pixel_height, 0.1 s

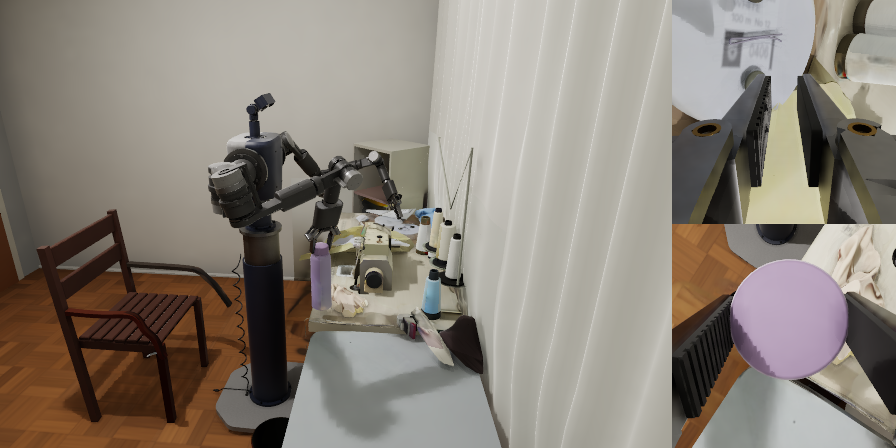R -54 592 1378, -18 93 32, 87 0 49, 54. L 331 745 2165, 29 71 -65, 29 -71 -65, 15. Camera 849, 0 34 94, 100 0 0

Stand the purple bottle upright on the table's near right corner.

R320250250500500501489 L400216104500500500501
